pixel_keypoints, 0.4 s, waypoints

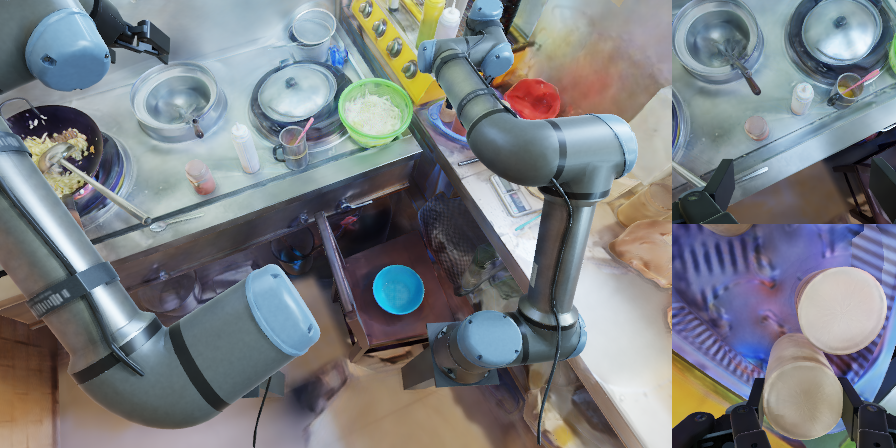R 374 -395 1209, 1 45 90, -50 78 -38, 50. L -341 -289 659, 3 -1 100, 100 3 -3, 88. Camera 999, -1 -46 -89

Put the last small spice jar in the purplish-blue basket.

R626276510617316503613325515 L261200500337255500276253500
